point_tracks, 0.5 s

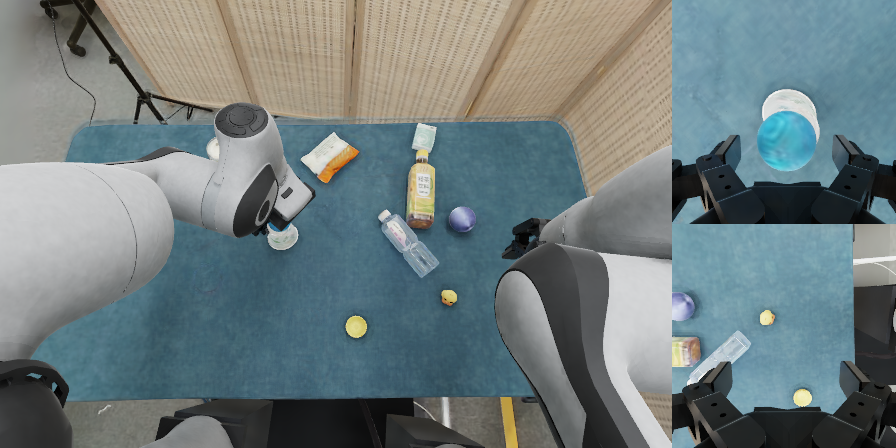R 261 91 535, -1 38 92, -10 92 -38, 85. L -125 -16 780, 0 37 93, -65 70 -29, 73. Camera 843, 1 -37 -93
0: (559.6, 262.8, 0.424)
1: (509.2, 251.9, 0.555)
2: (515.4, 321.8, 0.515)
10: (268.6, 191.0, 0.669)
11: (262.7, 231.8, 0.767)
12: (292.6, 201.7, 0.794)

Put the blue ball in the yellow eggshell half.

10: (269.8, 194.2, 0.681)
11: (263.7, 233.9, 0.780)
12: (293.2, 204.1, 0.806)
